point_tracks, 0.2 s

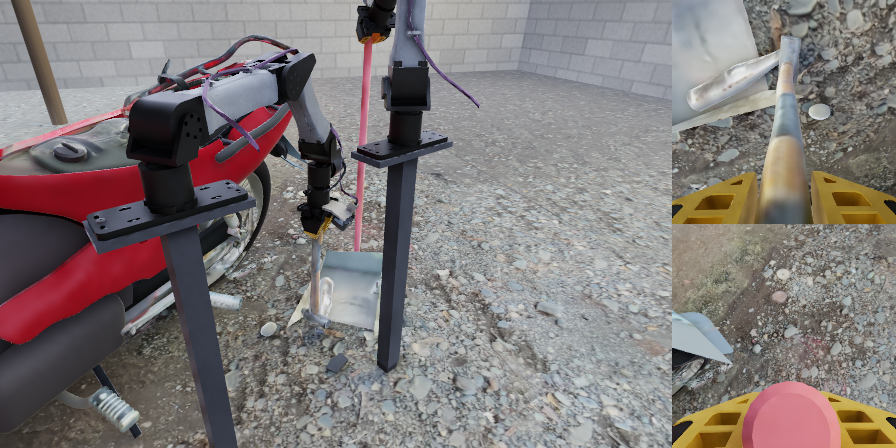R 90 -516 1126, -23 26 94, 95 -14 27, 23. L -47 23 1068, -3 89 45, -50 38 -78, 22. Camera 853, 0 -88 -47
0: (383.3, 6.0, 1.014)
1: (361.2, 39.0, 1.120)
2: (375.6, 38.8, 1.132)
10: (318.6, 190.5, 1.013)
11: (313.8, 235.9, 1.051)
12: (322.2, 229.5, 1.084)

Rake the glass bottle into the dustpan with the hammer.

0: (383.3, 6.0, 1.014)
1: (365.2, 38.9, 1.124)
2: (371.8, 38.9, 1.129)
10: (324.7, 192.6, 1.033)
11: (325.5, 232.9, 1.094)
12: (329.4, 229.1, 1.108)
